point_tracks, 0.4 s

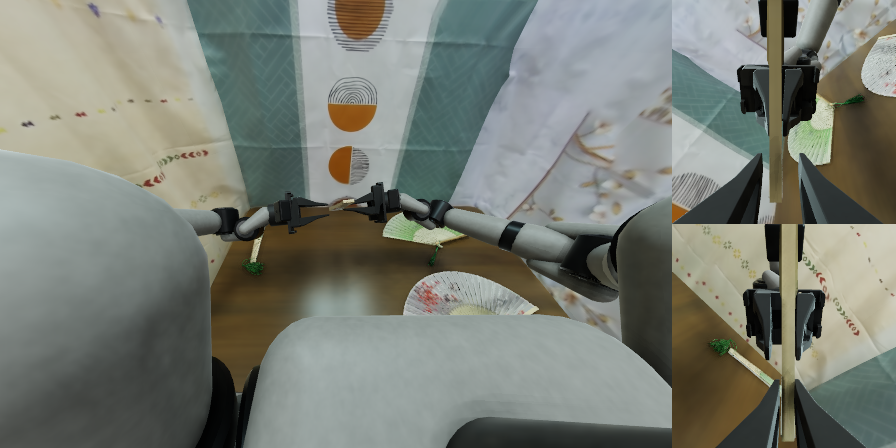R 30 -45 489, -99 11 -9, -11 -99 -3, 9. L -30 -35 482, 99 -10 10, 10 100 2, 23. Base. Camera 533, 0 -70 -72
0: (391.8, 202.2, 0.500)
1: (348.1, 212.4, 0.489)
2: (346.9, 201.2, 0.488)
10: (276.3, 214.5, 0.470)
11: (325.0, 218.6, 0.482)
12: (323.3, 201.8, 0.482)
base: (0.000, 0.000, 0.000)

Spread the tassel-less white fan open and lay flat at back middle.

0: (391.8, 202.2, 0.500)
1: (347.9, 210.6, 0.489)
2: (347.0, 203.0, 0.489)
10: (278.3, 215.4, 0.473)
11: (326.6, 219.6, 0.485)
12: (325.0, 202.6, 0.485)
